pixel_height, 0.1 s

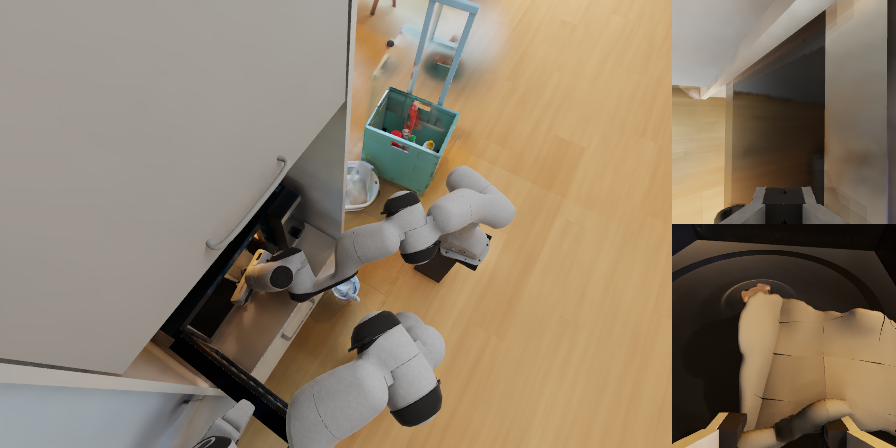R -327 1277 401, -60 76 24, 38 0 93, 40. L -234 1062 -48, 29 83 47, 45 -56 70, 0. Camera 1789, 0 90 43, 100 0 0

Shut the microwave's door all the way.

R244277519500501500460
